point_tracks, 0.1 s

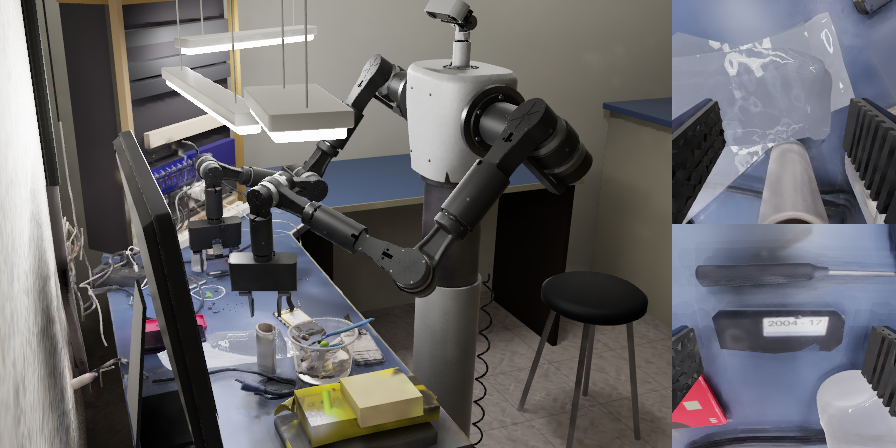R -345 118 2149, -4 89 46, -94 12 -32, 74. L -158 194 1684, 0 86 50, 100 0 0, 54. Camera 875, 0 -94 -34
0: (214.8, 227.9, 2.094)
1: (232.3, 262.7, 2.164)
2: (199.8, 267.1, 2.134)
10: (263.4, 265.4, 1.624)
11: (282.4, 309.9, 1.684)
12: (249.6, 309.9, 1.684)

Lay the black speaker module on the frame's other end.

0: (215.8, 231.2, 2.097)
1: (233.1, 265.7, 2.167)
2: (200.9, 270.2, 2.137)
10: (263.4, 265.4, 1.624)
11: (282.2, 310.0, 1.684)
12: (249.8, 309.9, 1.684)
